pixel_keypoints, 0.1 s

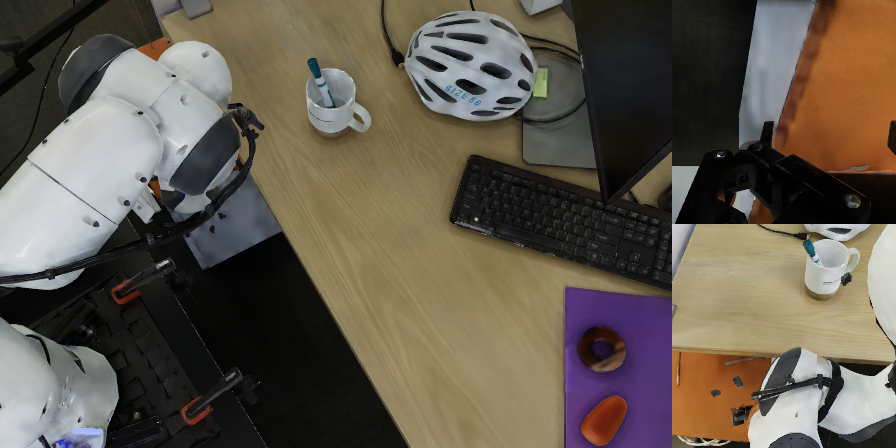R -316 -121 1472, 15 2 99, -68 -72 12, 88. Camera 1167, 0 -37 -93

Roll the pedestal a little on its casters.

R335404515373439515338383513
